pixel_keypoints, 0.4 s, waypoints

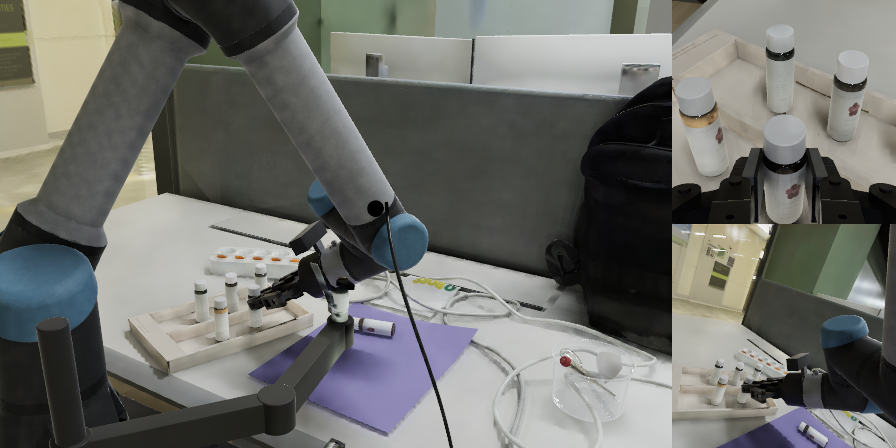R -131 132 1139, -82 38 44, 33 -32 89, 21. Camera 566, 0 -94 -33

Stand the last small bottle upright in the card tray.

R484574495421620487437598503
